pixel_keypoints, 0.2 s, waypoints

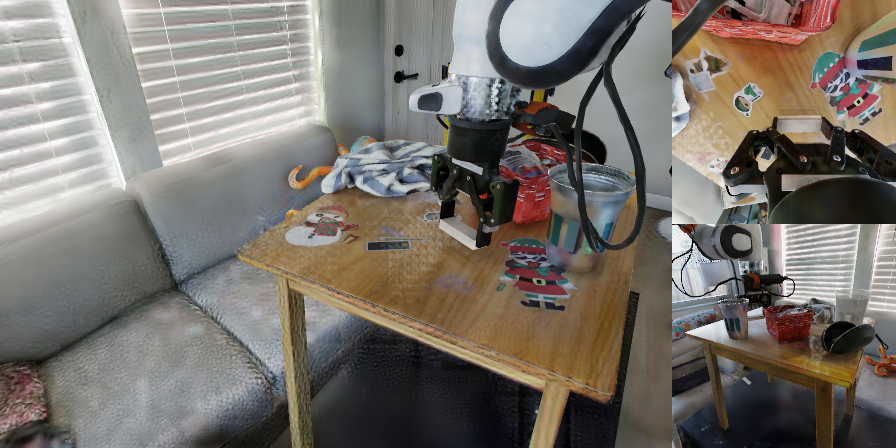R 185 11 605, 1 89 45, 42 40 -81, 75. Camera 334, -6 -88 -47

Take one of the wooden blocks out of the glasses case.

R634408508611514482636539537
